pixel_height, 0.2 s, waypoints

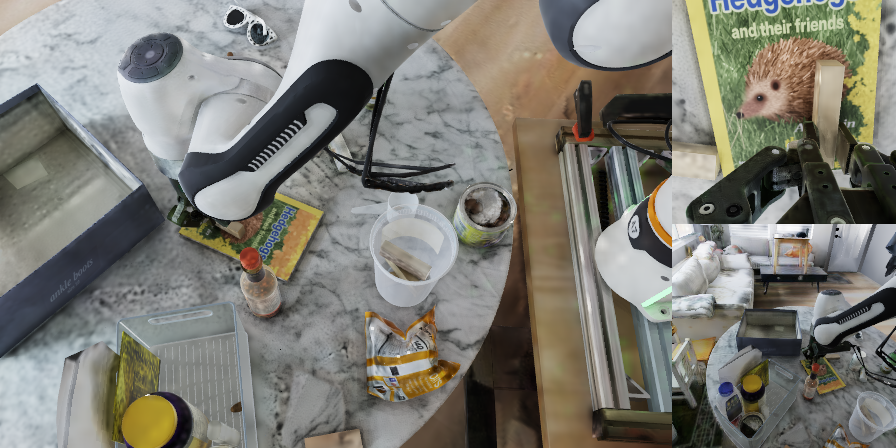R -193 783 412, 0 100 0, -52 0 -85, 16. Camera 816, 0 89 45, 100 0 0

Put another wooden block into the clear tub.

R212209047500500500484
